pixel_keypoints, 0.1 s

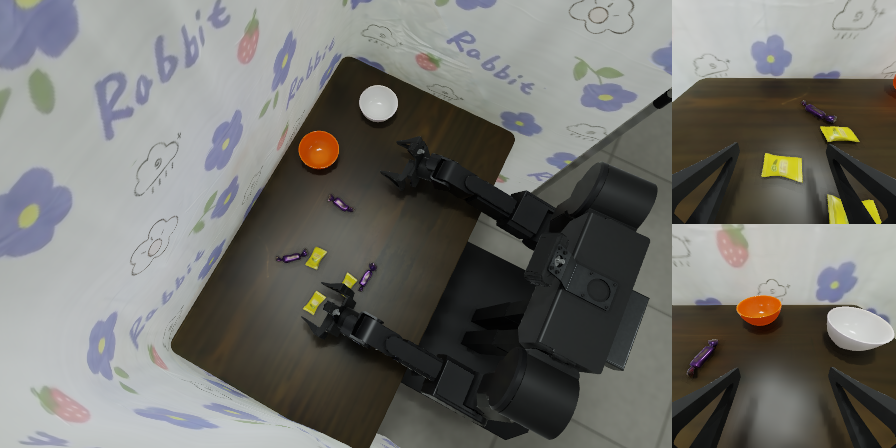R 160 -186 1298, -82 -34 47, 47 -85 22, 99. L -54 205 1207, -81 -35 47, 49 -84 21, 99. Camera 1291, 1 -25 -97

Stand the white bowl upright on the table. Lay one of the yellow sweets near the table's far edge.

R595415497548420500563377497 L516647498490589500468644501
